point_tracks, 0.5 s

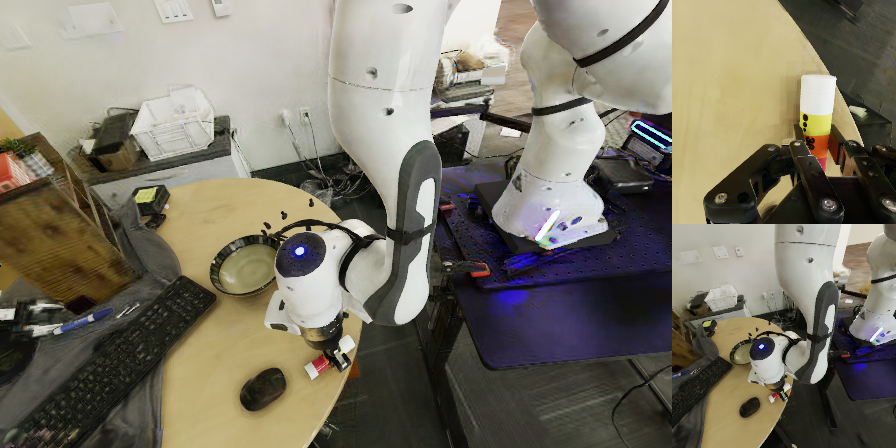R -13 279 634, 10 70 71, 58 54 -61, 29. Camera 661, -10 -70 -70
0: (322.7, 330.2, 0.549)
1: (323.6, 346.5, 0.648)
2: (336.7, 365.0, 0.619)

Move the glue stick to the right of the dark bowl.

0: (317.9, 312.9, 0.503)
1: (323.6, 338.7, 0.595)
2: (329.4, 346.8, 0.582)
